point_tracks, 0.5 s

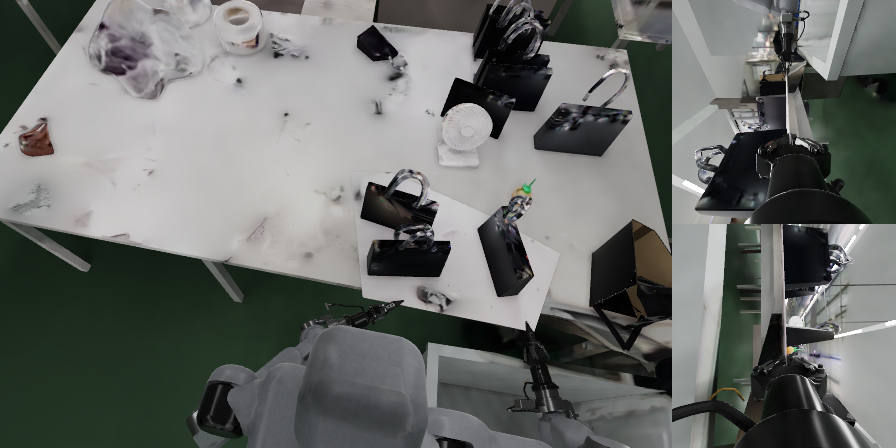R 584 307 1264, -8 -90 44, 1 -44 -90, 2. L 205 244 1293, 91 -36 18, 0 45 89, 2. Camera 1269, 0 -44 -90
0: (537.9, 365.3, 1.212)
1: (525.1, 325.1, 1.274)
2: (528.1, 323.5, 1.254)
10: (367.1, 317.3, 1.270)
11: (401.0, 302.7, 1.302)
12: (402.0, 300.7, 1.283)

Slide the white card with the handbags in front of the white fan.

0: (539.3, 365.8, 1.211)
1: (524.5, 326.8, 1.289)
2: (532.1, 322.7, 1.239)
10: (368.0, 317.4, 1.269)
11: (401.4, 304.5, 1.315)
12: (403.9, 299.8, 1.266)
